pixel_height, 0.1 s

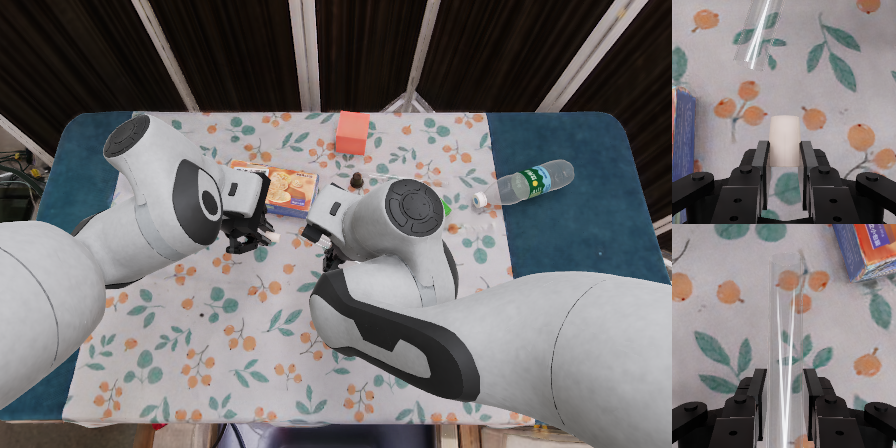R -4 720 235, -27 95 17, 45 -3 89, 19. L -137 718 261, 35 94 -4, -19 3 -98, 15. Camera 852, 0 93 36, 100 0 0

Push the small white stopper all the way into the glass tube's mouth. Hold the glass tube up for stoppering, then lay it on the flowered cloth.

R330246134499476505481 L269230135496507500485
